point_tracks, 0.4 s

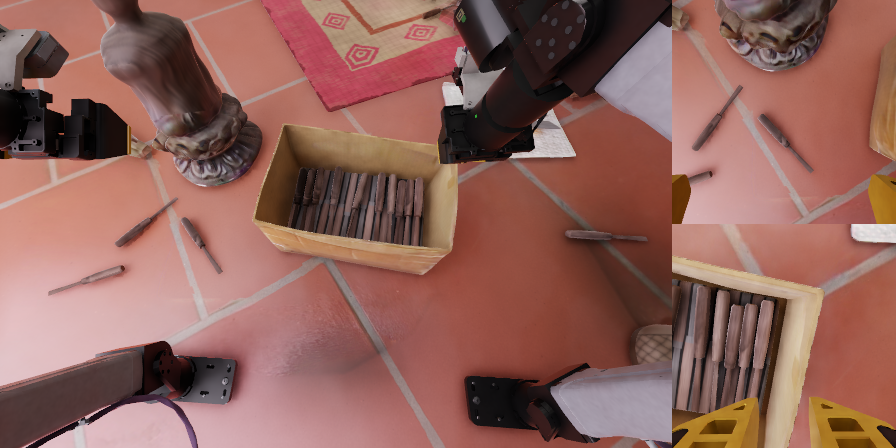R 189 -107 417, 6 12 99, 100 -5 -5, 21. L -320 -103 348, 7 -2 100, 100 1 -7, 93. Camera 559, -4 -43 -90
0: (503.3, 112.9, 0.298)
1: (446.4, 154.6, 0.418)
2: (474.0, 152.7, 0.416)
10: (-57.6, 104.1, 0.228)
11: (126.4, 142.8, 0.344)
12: (43.6, 143.4, 0.352)

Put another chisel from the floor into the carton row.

0: (564.5, 127.2, 0.298)
1: (483.0, 168.8, 0.416)
2: (510.9, 161.8, 0.419)
10: (-57.8, 104.2, 0.228)
11: (126.4, 142.8, 0.344)
12: (43.6, 143.5, 0.352)
